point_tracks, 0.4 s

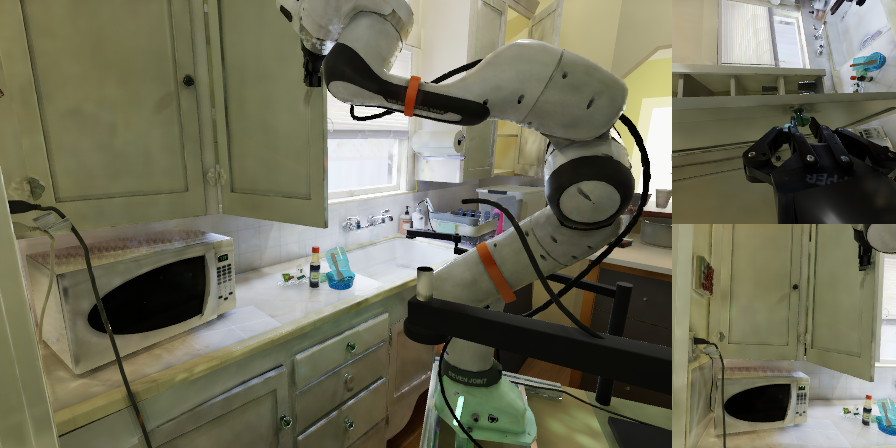R -65 -352 802, -22 1 97, 5 100 0, 30. Camera 549, 0 -98 -21
0: (316.8, 45.6, 0.685)
1: (307.6, 61.5, 0.802)
2: (308.6, 83.1, 0.802)

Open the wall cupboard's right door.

0: (316.9, 44.2, 0.683)
1: (306.3, 54.4, 0.800)
2: (308.6, 89.6, 0.799)
